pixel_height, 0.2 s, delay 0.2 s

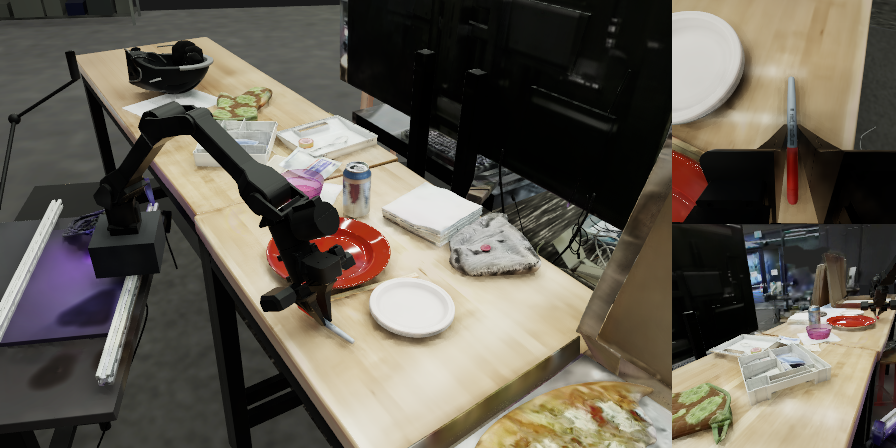R -19 695 777, 38 85 -37, -70 0 -72, 8. Camera 718, 0 54 84, 100 0 0

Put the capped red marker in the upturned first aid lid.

R324310040500500500492
